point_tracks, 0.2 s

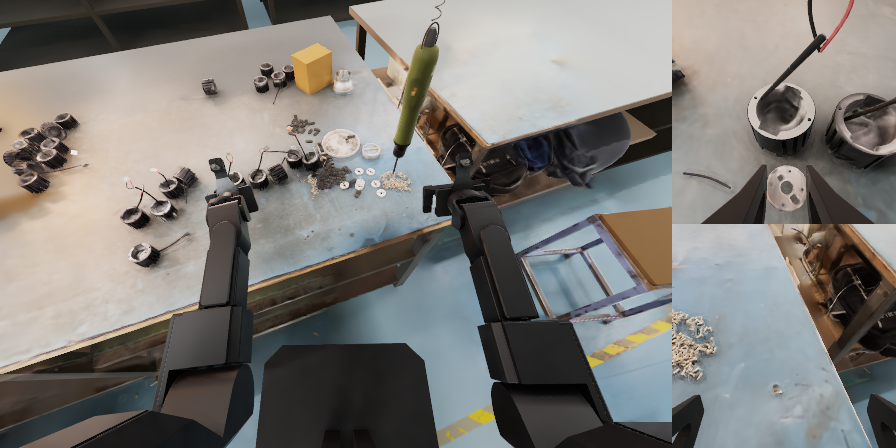R 278 -91 634, 5 -47 88, 99 -11 -11, 99. L -260 -83 660, -25 -41 88, 95 -27 15, 23. Base. Camera 572, -1 -50 -87
0: (466.2, 207.1, 0.528)
1: (422.4, 190.6, 0.640)
2: (471.7, 184.7, 0.627)
10: (231.2, 208.6, 0.555)
11: (244.7, 190.3, 0.663)
12: (228.0, 194.4, 0.657)
base: (0.000, 0.000, 0.000)

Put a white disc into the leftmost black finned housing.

10: (231.3, 208.9, 0.556)
11: (243.9, 190.9, 0.664)
12: (229.2, 194.6, 0.659)
